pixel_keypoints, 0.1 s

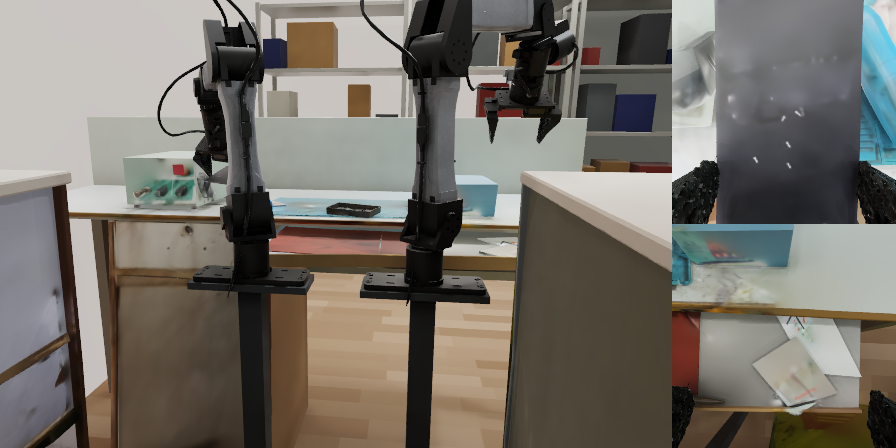R 374 -182 1047, 4 76 65, 99 4 -11, 94. L -286 -128 1285, -2 74 68, 98 15 -14, 76. Camera 300, 0 -98 -21

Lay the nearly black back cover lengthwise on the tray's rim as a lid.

R690290500 L383366500407430501373422499
